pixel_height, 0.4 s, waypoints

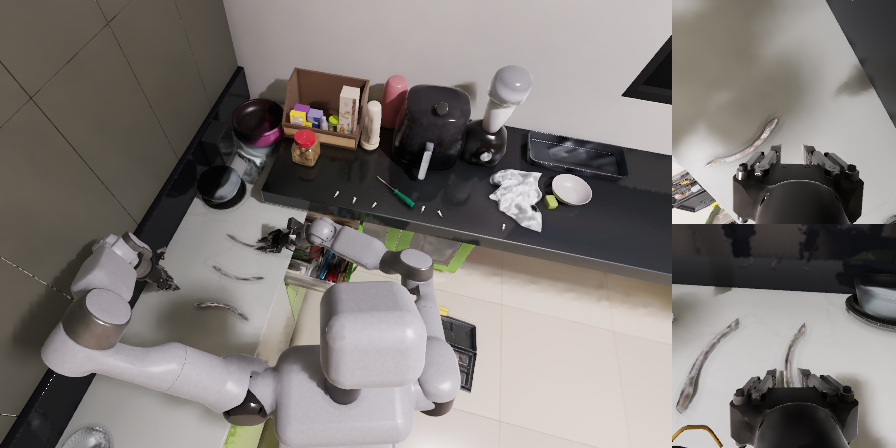R -278 1253 667, -85 52 7, 8 -1 100, 28. L -496 1126 453, 13 98 12, -65 0 76, 27. Camera 1268, 1 85 52, 100 -2 0

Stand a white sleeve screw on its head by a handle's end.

R273239057533496479501 L176286142500500500501
